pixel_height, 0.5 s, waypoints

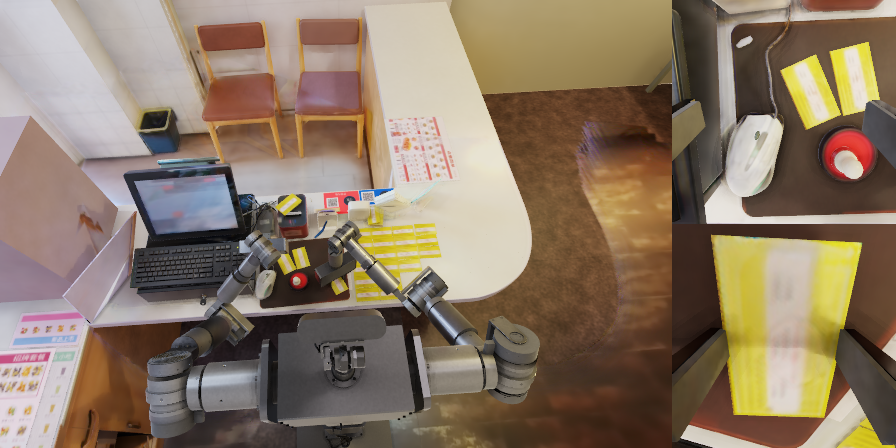R -21 1376 562, 0 100 -1, 86 0 50, 51. L -262 1235 622, -2 94 34, 100 0 6, 80. Camera 1390, -1 86 51, 100 2 0

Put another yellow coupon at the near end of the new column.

R338277046500500500494 L270251155
